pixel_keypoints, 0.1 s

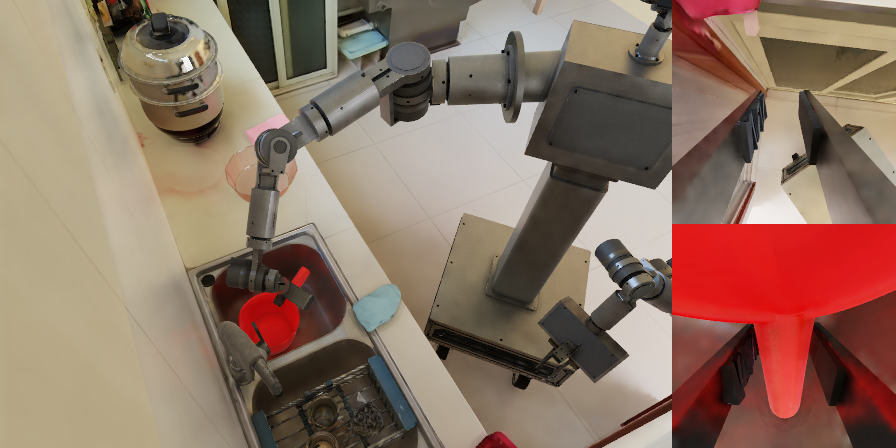R -133 202 1497, 7 21 98, -84 -51 17, 35. L 489 338 1153, -36 72 59, -54 -68 50, 24. Base. Camera 1228, 0 -59 -80

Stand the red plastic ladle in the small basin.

R449596501459603503454597499 L742672500
